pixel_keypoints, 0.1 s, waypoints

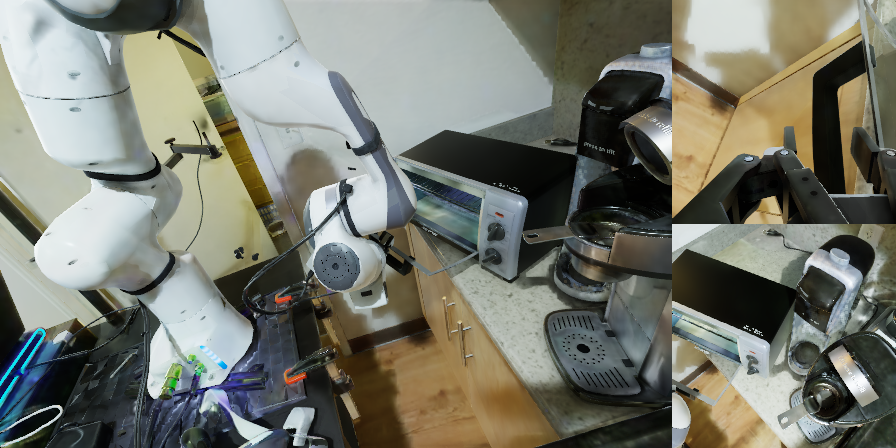R 106 84 788, 31 7 95, 52 -84 -11, 44. Camera 588, -28 -80 -54

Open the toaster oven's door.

R535561504538574504552536501
